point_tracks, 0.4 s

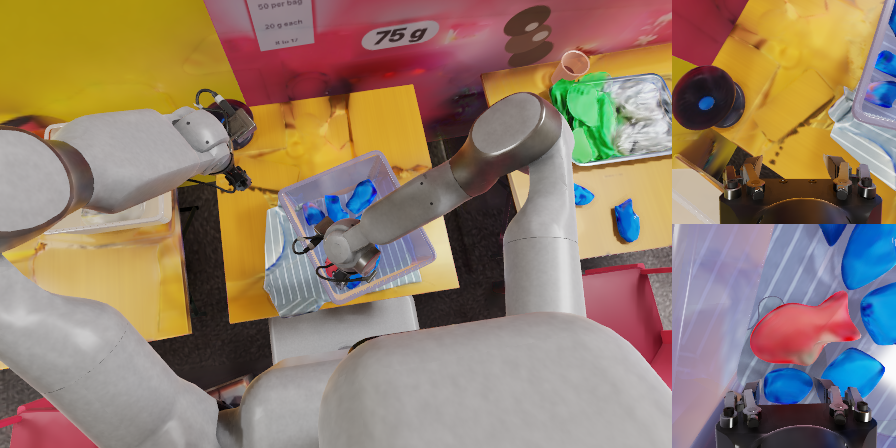R 41 134 1069, 6 34 94, 72 -66 20, 58. L -225 -117 935, -3 3 100, 66 76 -1, 68. Camera 1129, 0 -23 -97
0: (350.8, 264.8, 0.956)
1: (340.8, 287.1, 1.061)
2: (362.7, 266.1, 1.076)
10: (222.6, 161.9, 0.815)
11: (248.5, 186.5, 0.935)
12: (222.8, 156.9, 0.935)

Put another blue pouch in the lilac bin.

0: (351.2, 263.2, 0.934)
1: (340.8, 286.5, 1.039)
2: (363.6, 264.4, 1.055)
10: (222.5, 161.9, 0.815)
11: (248.5, 186.7, 0.935)
12: (222.6, 156.7, 0.935)
